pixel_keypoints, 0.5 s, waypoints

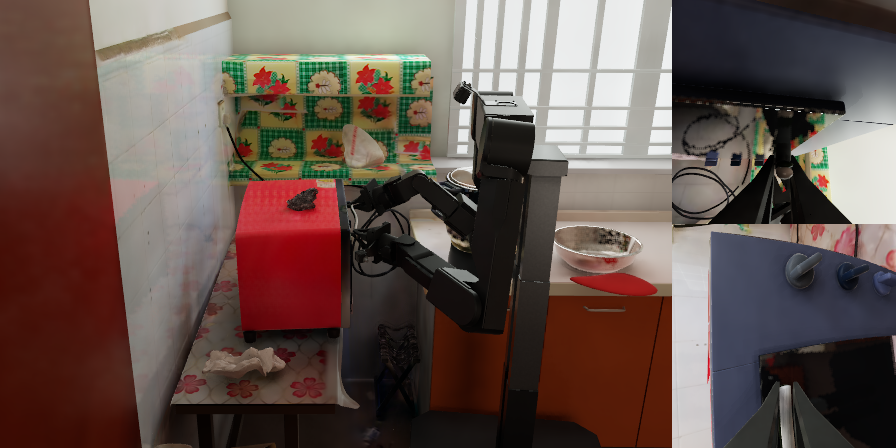R 54 -59 2071, -78 24 58, 45 86 24, 10. L 58 26 1862, -74 -28 61, -3 -89 -45, 11. Camera 949, 0 -94 -34

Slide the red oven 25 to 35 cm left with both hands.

R549452491512463488516472487 L562531499528504501528513499
